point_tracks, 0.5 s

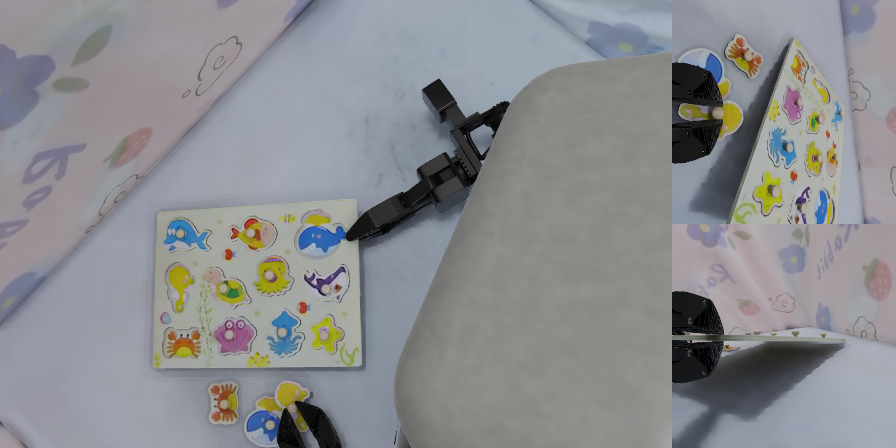R 26 15 823, -86 50 10, 21 17 96, 6. L -56 253 806, -44 -52 74, 83 -55 11, 12. Camera 883, 0 -19 -98
0: (431.3, 190.7, 0.811)
1: (353.2, 233.7, 0.811)
2: (356.6, 236.6, 0.836)
10: (333.2, 487.2, 0.718)
11: (304.4, 405.4, 0.808)
12: (284.6, 419.2, 0.805)

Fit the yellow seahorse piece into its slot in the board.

0: (430.3, 197.1, 0.840)
1: (353.7, 237.9, 0.838)
2: (360.3, 242.2, 0.877)
10: (333.2, 487.2, 0.718)
11: (300.7, 408.0, 0.807)
12: (288.2, 416.6, 0.805)
